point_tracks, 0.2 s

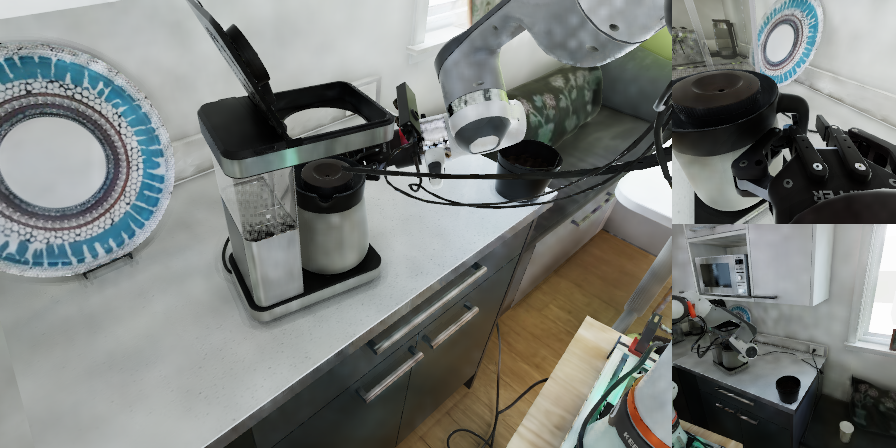R -2 -119 847, -95 19 25, 6 -68 73, 32. Camera 810, 0 -76 -64
0: (395.1, 149.8, 0.817)
1: (334.3, 171.5, 0.828)
2: (335.8, 156.3, 0.865)

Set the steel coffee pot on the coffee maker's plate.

0: (418.7, 147.2, 0.804)
1: (357.0, 170.4, 0.814)
2: (357.2, 154.7, 0.853)
